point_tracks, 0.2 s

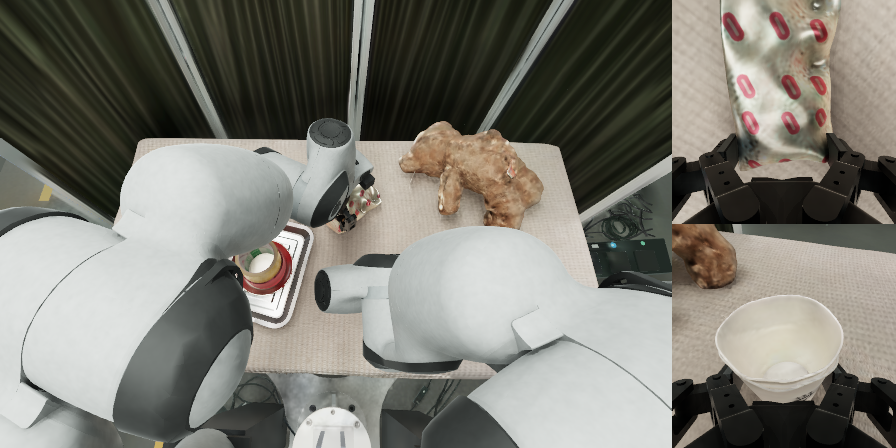R 235 133 804, 79 6 61, 24 89 -40, 65. L -6 -21 880, 1 39 92, 63 71 -31, 72. Camera 837, -1 -39 -92
0: (404.2, 285.2, 0.730)
1: (433.7, 265.4, 0.820)
2: (446.9, 301.1, 0.787)
10: (332.8, 192.5, 0.770)
11: (345.6, 228.8, 0.866)
12: (322.2, 202.4, 0.894)

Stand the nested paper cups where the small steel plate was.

0: (403.7, 285.1, 0.738)
1: (433.0, 264.1, 0.827)
2: (446.2, 299.6, 0.795)
10: (333.3, 192.2, 0.772)
11: (345.9, 228.2, 0.869)
12: (322.8, 202.2, 0.897)
